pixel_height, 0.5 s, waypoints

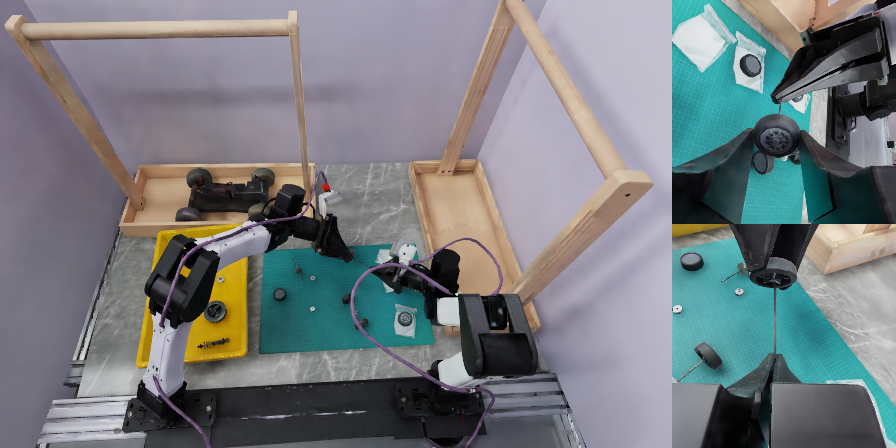R 105 877 460, -88 15 45, 43 -12 89, 1. L 34 843 493, 95 29 -8, 17 -74 -66, 38. Camera 972, 1 82 57, 100 -1 0

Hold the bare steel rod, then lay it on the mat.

R378274085500498500499 L346252130500500499485
